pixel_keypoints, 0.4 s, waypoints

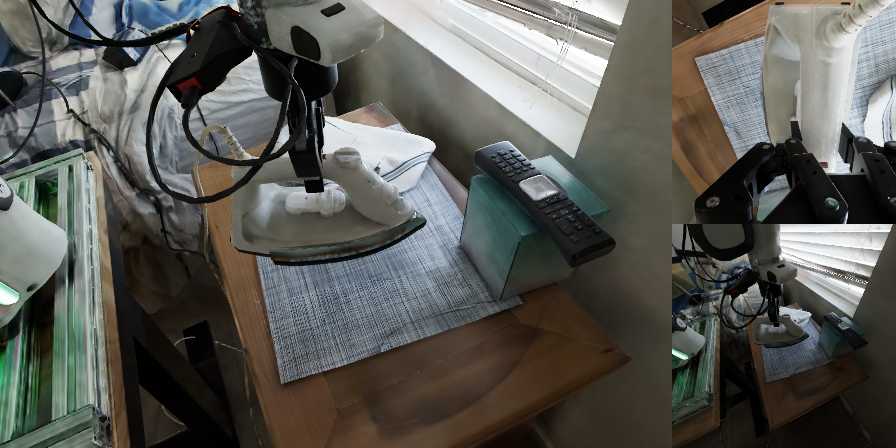R -26 -62 521, 8 67 73, 1 -74 68, 35. Camera 524, -13 -67 -74

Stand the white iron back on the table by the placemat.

R496385303516535361509515320
